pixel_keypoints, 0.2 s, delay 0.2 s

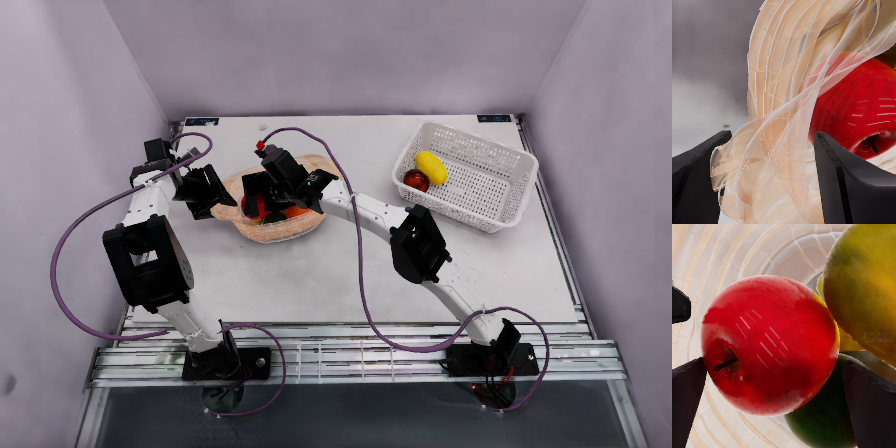R -194 -48 1007, -66 -2 75, 73 -27 63, 83. L -285 -45 997, 37 3 93, 82 -48 -31, 51. Camera 949, -2 -51 -86

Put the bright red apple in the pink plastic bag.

R452470500407479497443464502 L356468500394469506385478494
